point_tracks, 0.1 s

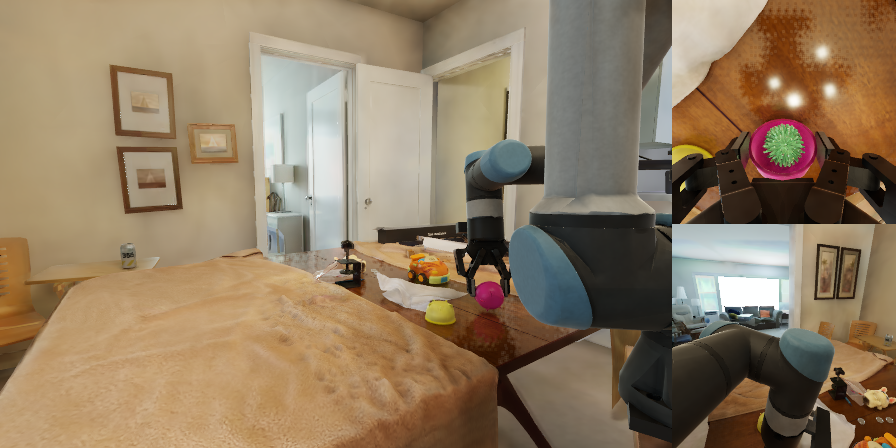R 330 143 738, -1 99 -12, 99 -1 -11, 56. Camera 274, -2 -99 -11
0: (485.6, 234.8, 0.752)
1: (470.0, 289.7, 0.742)
2: (506.4, 290.3, 0.733)

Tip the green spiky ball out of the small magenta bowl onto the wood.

0: (480.5, 241.0, 0.790)
1: (479.5, 292.0, 0.741)
2: (496.7, 292.3, 0.738)
